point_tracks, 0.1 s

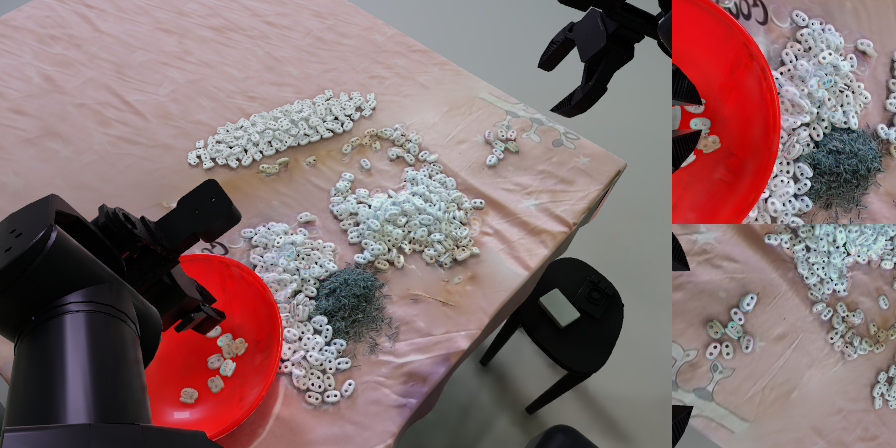R 335 -205 836, -40 47 79, 2 -85 52, 94. L -164 112 668, 23 37 90, 59 68 -43, 19. Camera 722, -1 -53 -85
0: (603.4, 40.8, 0.742)
1: (550.6, 123.4, 0.806)
2: (537.3, 72.0, 0.866)
10: (157.9, 286.8, 0.560)
11: (215.8, 322.3, 0.660)
12: (201.2, 299.6, 0.676)

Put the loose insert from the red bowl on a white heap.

0: (603.3, 40.9, 0.742)
1: (550.5, 123.5, 0.806)
2: (537.2, 72.1, 0.866)
10: (177.5, 262.4, 0.559)
11: (231.3, 297.4, 0.661)
12: (218.0, 279.2, 0.674)
